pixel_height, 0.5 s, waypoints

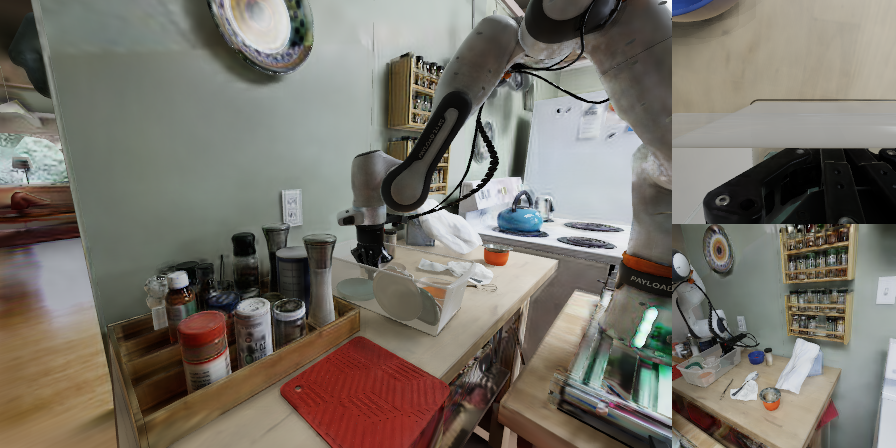R 98 308 718, 7 99 8, 73 0 -68, 0. Camera 326, 0 20 98, 100 1 0

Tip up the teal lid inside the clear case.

R367280020499500500501
